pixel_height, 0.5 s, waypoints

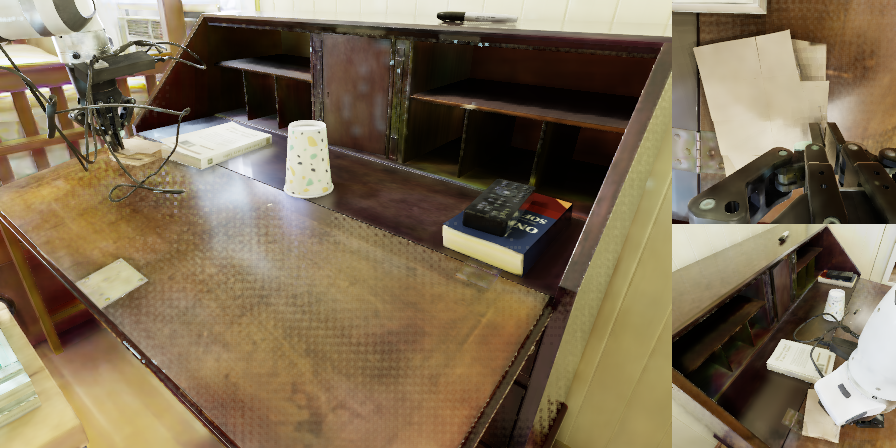R -458 278 857, 4 100 8, -57 8 -82, 9. Camera 302, 0 48 88, 100 0 0

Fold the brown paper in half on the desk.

R116144025500500500526
